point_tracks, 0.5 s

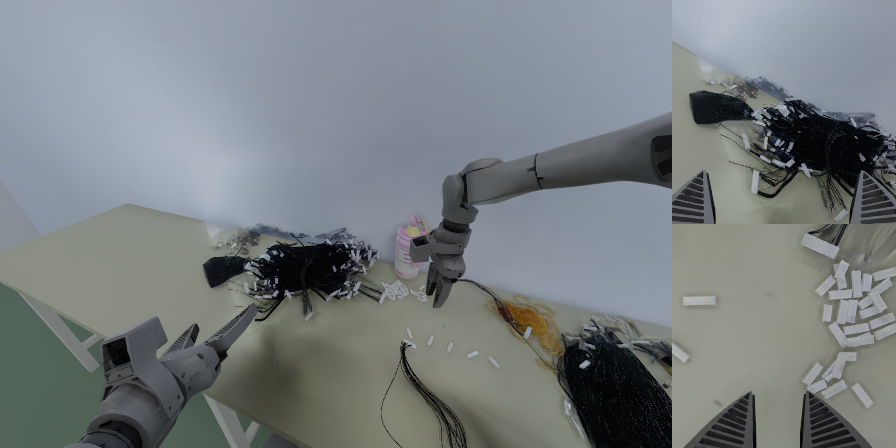R 283 213 713, 0 86 50, -7 -50 86, 39. L -225 191 494, 2 -16 99, 94 -34 -8, 119. Base. Camera 589, 0 -86 -50
0: (442.9, 265.3, 0.652)
1: (438.0, 305.7, 0.688)
2: (429.6, 290.1, 0.738)
10: (186.6, 361.7, 0.376)
11: (255.3, 308.4, 0.489)
12: (193.0, 330.0, 0.500)
base: (0.000, 0.000, 0.000)

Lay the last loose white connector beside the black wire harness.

0: (453.4, 256.4, 0.703)
1: (448.4, 294.5, 0.738)
2: (439.7, 280.3, 0.790)
10: (186.7, 361.8, 0.376)
11: (255.3, 308.4, 0.489)
12: (193.0, 330.1, 0.500)
